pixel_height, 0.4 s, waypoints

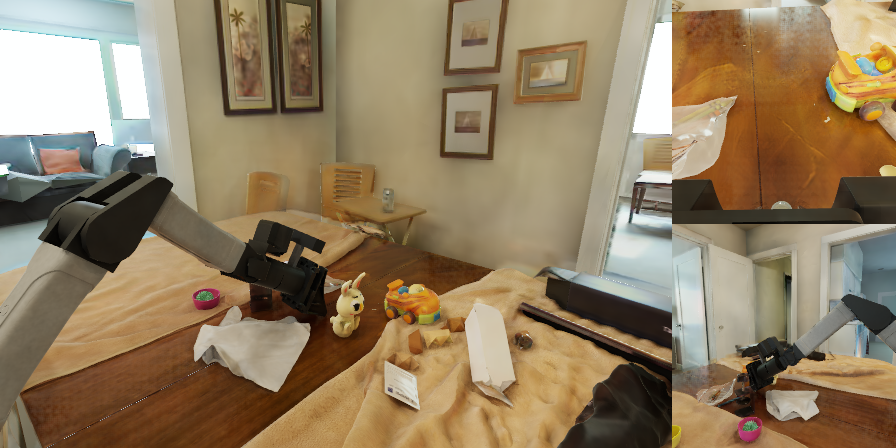R -39 426 761, 67 51 54, 63 -1 -78, 30. Camera 437, 0 29 96, 100 0 0

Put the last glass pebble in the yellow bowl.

R318312007499500500501
